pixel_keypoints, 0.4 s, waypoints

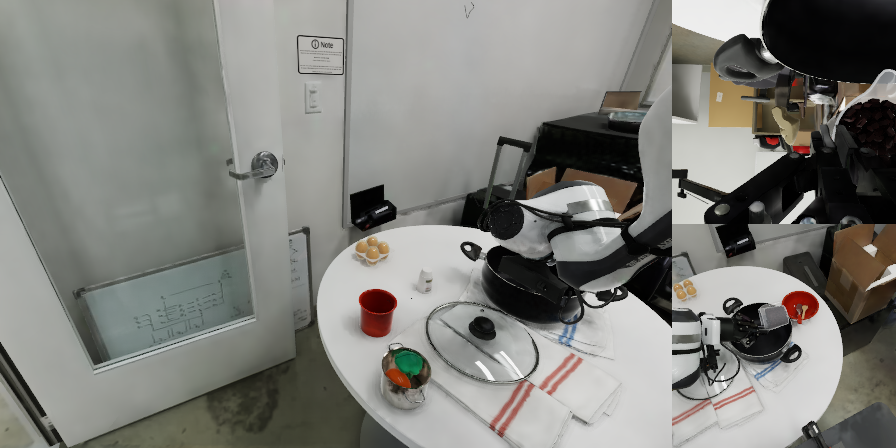R 560 73 771, 78 24 59, -48 -39 79, 4. Camera 595, 2 -89 -46

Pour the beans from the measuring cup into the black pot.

R701550522730547516723541508
